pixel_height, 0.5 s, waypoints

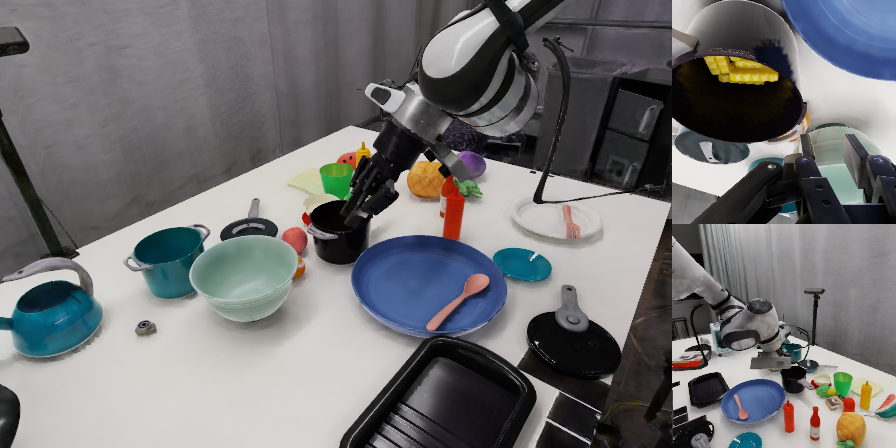R 14 369 621, -55 82 -12, 21 0 -98, 29. Camera 492, -2 53 85, 100 4 0

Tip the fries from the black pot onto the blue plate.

R343209127497506514499
